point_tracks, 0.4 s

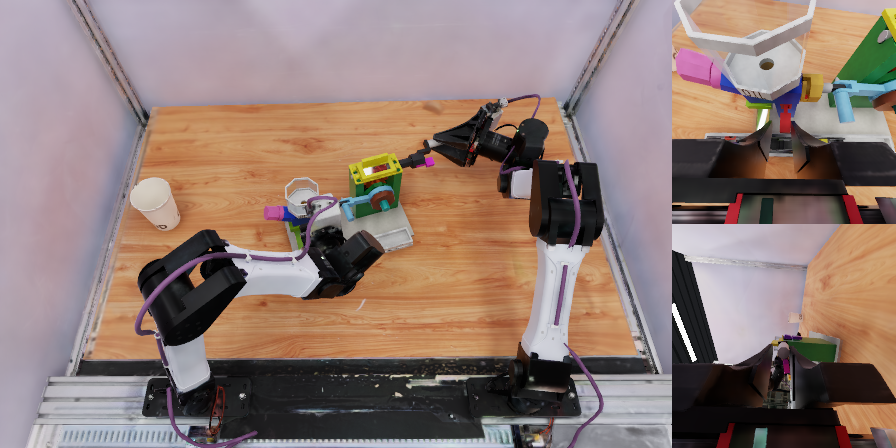R 225 -183 1038, -90 -38 23, 3 46 89, 25. L -39 27 1011, -28 -56 78, 95 -26 15, 29. Camera 955, -4 -51 -86
0: (491.9, 159.8, 1.011)
1: (440.4, 134.0, 1.019)
2: (437.0, 146.7, 1.058)
10: (332.9, 272.8, 0.918)
11: (328.6, 233.6, 1.015)
12: (306.6, 239.7, 1.008)

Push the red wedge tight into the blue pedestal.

0: (491.7, 159.8, 1.011)
1: (440.2, 134.1, 1.019)
2: (436.9, 146.6, 1.058)
10: (334.9, 272.3, 0.919)
11: (332.0, 233.7, 1.017)
12: (310.3, 239.5, 1.012)
